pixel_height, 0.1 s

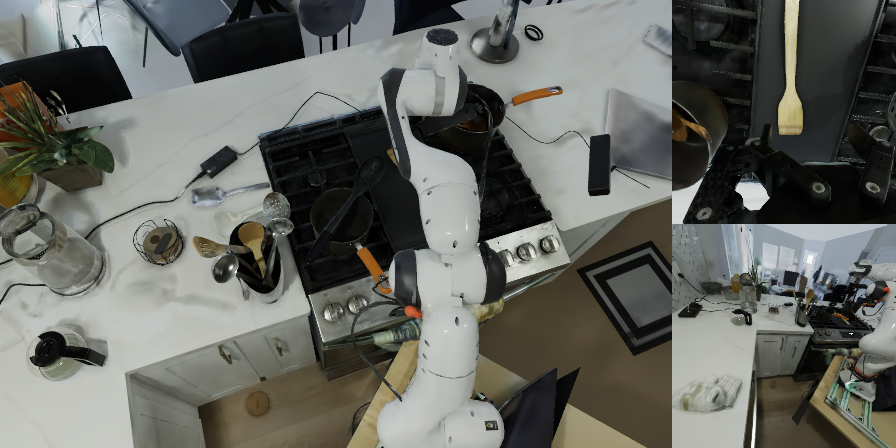R 216 1018 802, -1 100 2, -91 1 -42, 82. Camera 1236, 0 89 46, 100 0 0

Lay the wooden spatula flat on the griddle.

R419143215497499500499
